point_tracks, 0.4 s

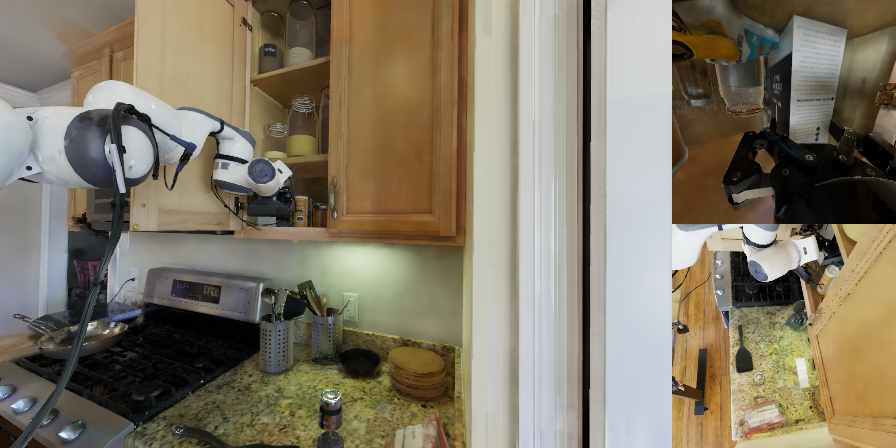R -252 -112 1039, -17 8 98, -99 -1 -17, 88. Camera 519, 2 -100 1
0: (268.2, 188.6, 0.921)
1: (284.8, 195.4, 1.048)
2: (256.0, 194.5, 1.030)

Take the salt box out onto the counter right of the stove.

0: (274.7, 188.6, 0.924)
1: (290.4, 195.8, 1.051)
2: (261.8, 194.7, 1.033)
